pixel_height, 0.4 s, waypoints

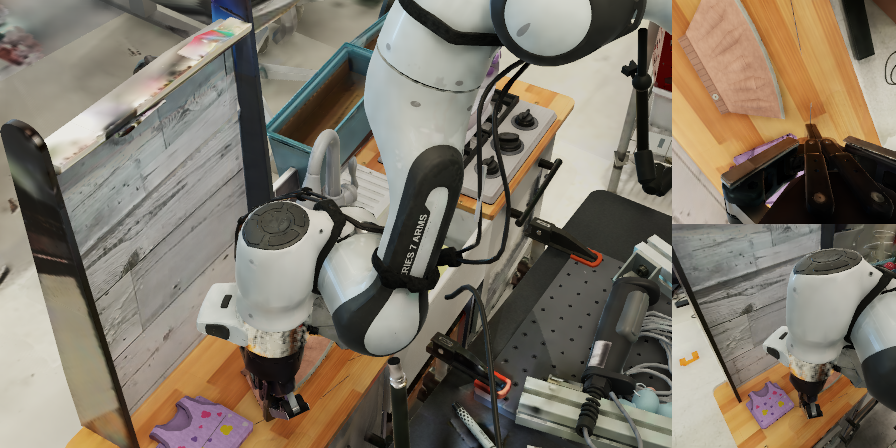R -83 1007 734, -6 100 3, 53 6 -85, 0. Camera 1050, 0 68 74, 100 0 0

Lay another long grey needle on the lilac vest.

R208416051514447507499
